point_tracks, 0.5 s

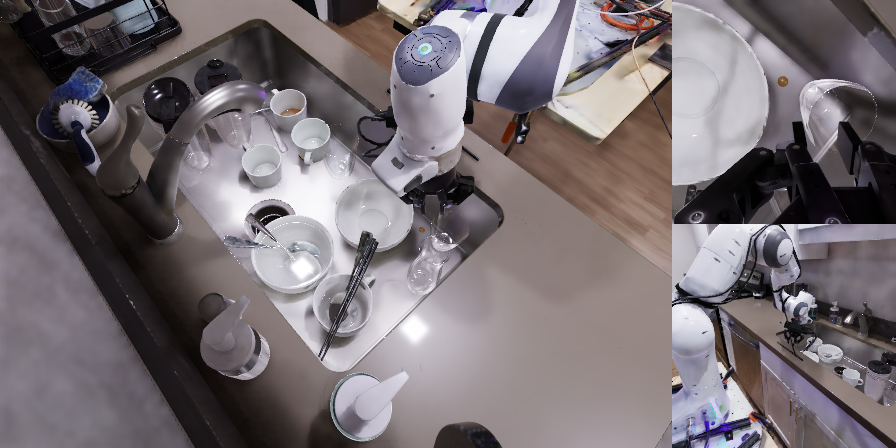R 180 -30 679, 25 44 86, 96 3 -29, 30. Camera 536, 0 -46 -89
0: (431.2, 171.7, 0.575)
1: (419.1, 207.6, 0.686)
2: (446.5, 208.2, 0.671)

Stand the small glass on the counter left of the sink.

0: (428.1, 184.9, 0.588)
1: (417.9, 218.1, 0.699)
2: (445.0, 219.2, 0.683)
